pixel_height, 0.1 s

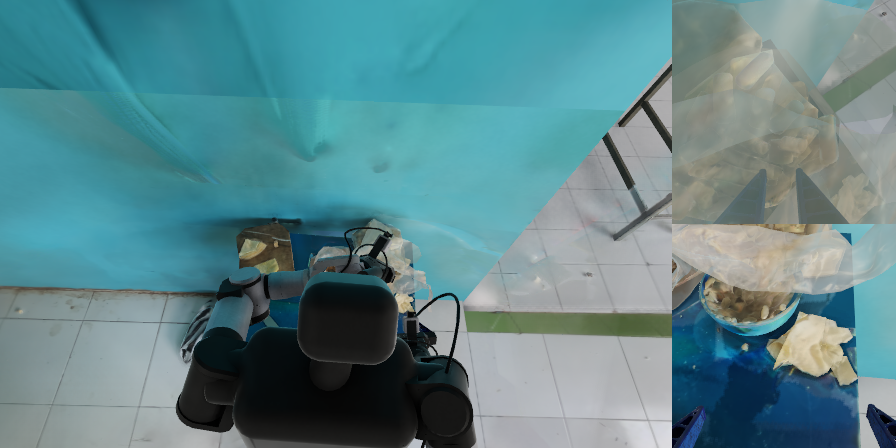R 234 1188 373, -8 56 82, 100 1 9, 103. L 192 1136 545, 50 71 50, 80 -16 -57, 21. Camera 1277, 2 85 53, 100 -3 0

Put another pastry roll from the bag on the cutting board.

L387266137500500500501
